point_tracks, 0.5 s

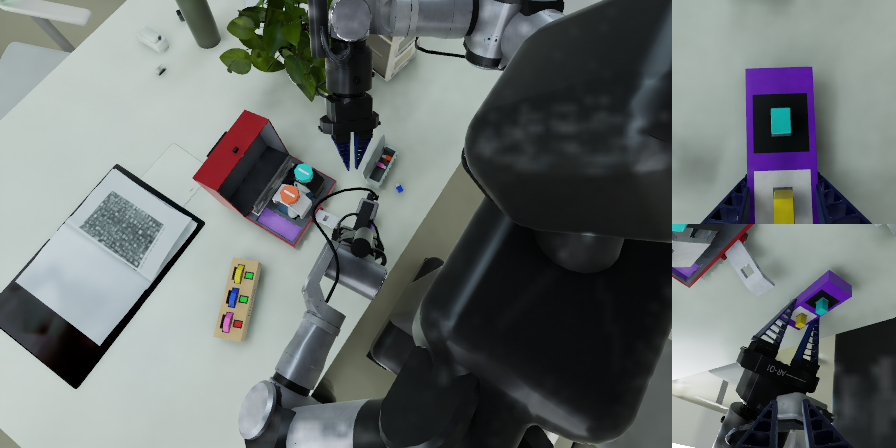R 35 -129 781, 1 79 61, 95 -21 25, 18. L 64 30 914, 16 -22 96, 94 32 -9, 40. Camera 918, 0 -27 -96
0: (352.9, 111.1, 0.707)
1: (343.8, 166.5, 0.776)
2: (359.9, 163.7, 0.785)
10: (355.8, 249.2, 0.798)
11: (372.1, 239.4, 0.911)
12: (349.9, 231.8, 0.916)

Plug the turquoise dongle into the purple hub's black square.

0: (353.3, 111.7, 0.707)
1: (344.3, 167.2, 0.775)
2: (360.3, 164.4, 0.785)
10: (356.1, 249.6, 0.802)
11: (364.8, 237.2, 0.916)
12: (357.4, 234.8, 0.918)
